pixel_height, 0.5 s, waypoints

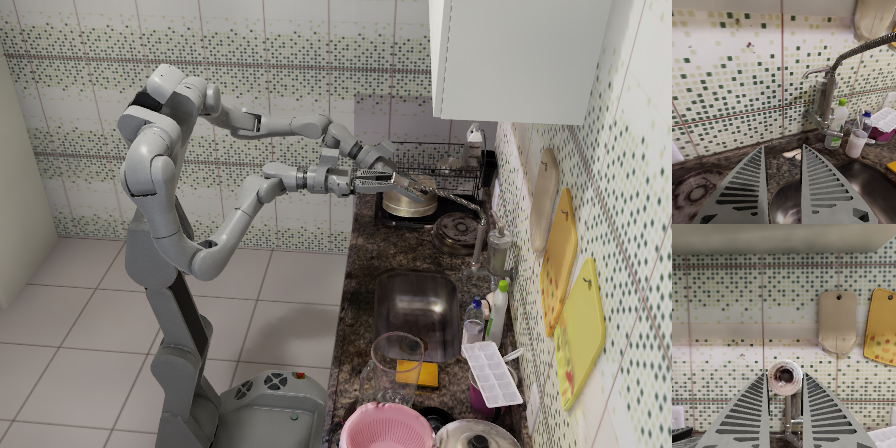R 157 957 1612, 100 -2 -9, -9 1 -100, 43. L 273 1114 1792, 82 42 -38, -41 -1 -91, 46. Camera 1431, 0 56 83, 100 0 0

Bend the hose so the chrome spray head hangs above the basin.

R389207385499500497493 L421195317500500500502
